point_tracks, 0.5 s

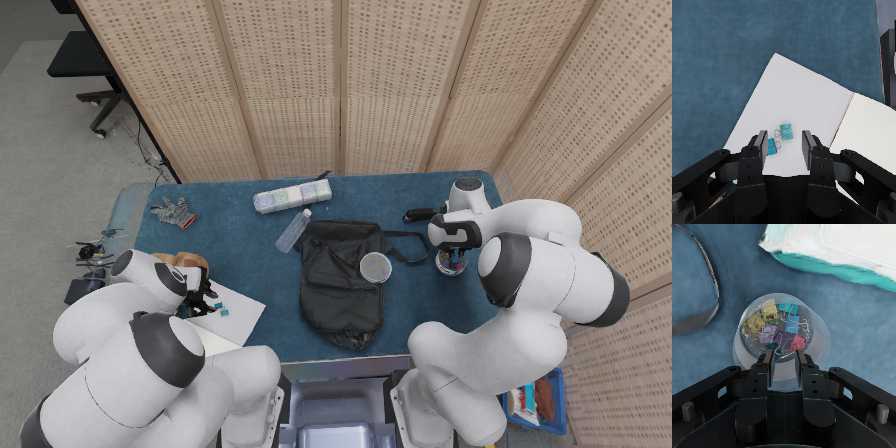R 406 99 1188, 16 63 76, 99 -13 -10, 21. L -381 239 1074, 34 46 82, 5 86 -51, 34. Camera 1160, 0 -51 -86
0: (459.8, 231.3, 1.098)
1: (449.8, 253.9, 1.191)
2: (462.3, 252.5, 1.186)
10: (184.3, 290.2, 0.976)
11: (210.5, 310.8, 1.060)
12: (212.7, 293.7, 1.088)

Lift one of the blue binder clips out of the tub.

0: (457.4, 232.7, 1.129)
1: (448.6, 255.1, 1.220)
2: (460.8, 253.7, 1.215)
10: (184.4, 290.1, 0.976)
11: (210.6, 310.8, 1.060)
12: (212.8, 293.8, 1.088)
